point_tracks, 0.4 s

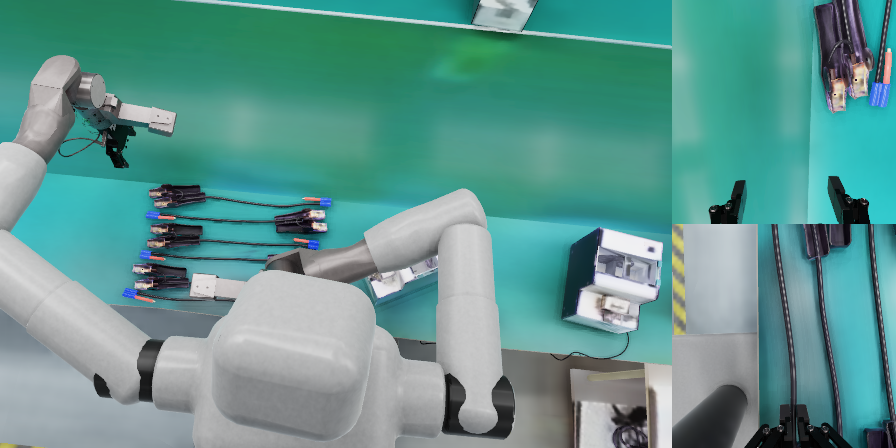R -185 167 1178, -35 22 91, 13 -95 28, 5. L -458 -167 1210, -2 30 95, -9 95 -30, 69. Camera 1217, 1 -31 -95
0: (262.5, 296.8, 1.069)
1: (248.5, 307.9, 1.175)
2: (250.5, 296.4, 1.182)
10: (106.4, 121.8, 1.096)
11: (122.9, 166.8, 1.197)
12: (131.4, 129.9, 1.224)

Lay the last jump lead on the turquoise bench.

0: (263.0, 299.5, 1.084)
1: (249.3, 309.3, 1.190)
2: (250.8, 300.1, 1.196)
10: (106.3, 121.9, 1.096)
11: (122.8, 167.1, 1.197)
12: (131.4, 129.9, 1.224)
